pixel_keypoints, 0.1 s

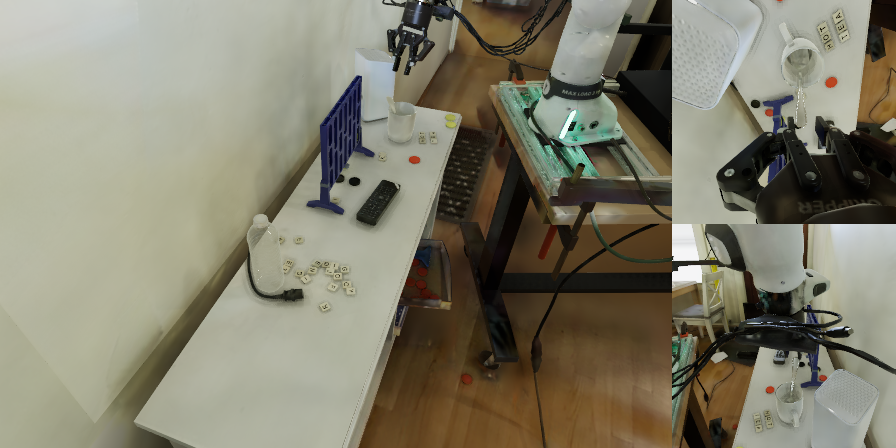R 179 -425 1304, -24 87 43, 80 43 -42, 32. Camera 825, -1 -72 -69

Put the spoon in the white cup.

R581195492561262492575268494
